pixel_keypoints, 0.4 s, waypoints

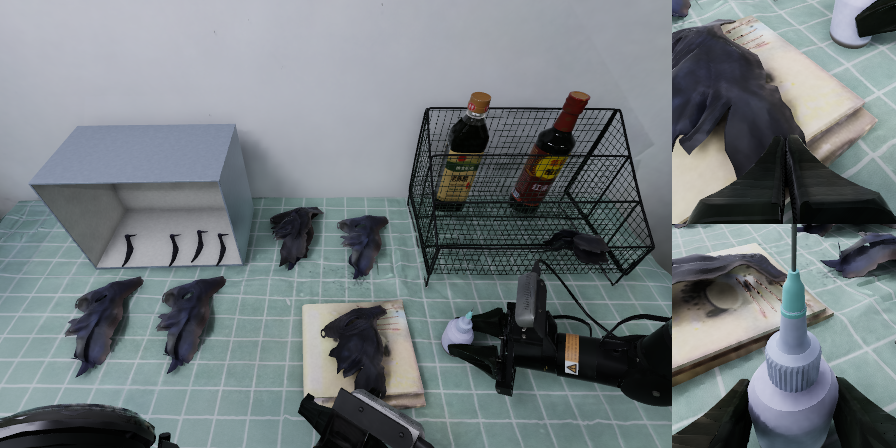R 195 175 562, -83 0 56, 42 -65 63, 43. L 50 244 499, 44 -17 88, 86 37 -36, 0. Camera 561, 1 -69 -72

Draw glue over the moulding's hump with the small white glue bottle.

R715679421618674460630628450 L498855500
